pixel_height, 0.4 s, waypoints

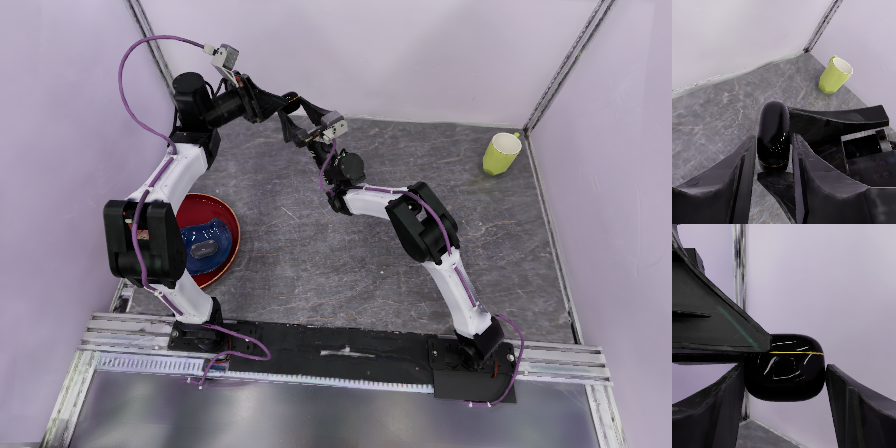R -96 614 664, -48 -65 59, 78 0 63, 54. L -125 591 665, 78 -2 63, 57 -41 -71, 22. Camera 919, 1 87 50, 100 -1 0

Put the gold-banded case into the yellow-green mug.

R292106306500500500517 L278099326499499501478
